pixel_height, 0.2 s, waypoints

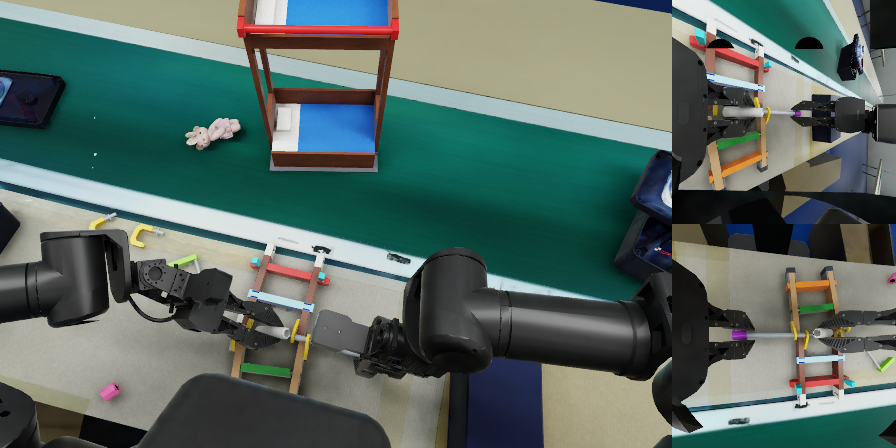R 49 838 104, -20 98 4, 25 1 97, 20. L -114 823 143, 69 70 -16, -22 -1 -98, 19. Camera 881, 0 92 39, 100 0 0

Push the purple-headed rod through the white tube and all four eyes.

R367355044500500499480 L274316073502502499481
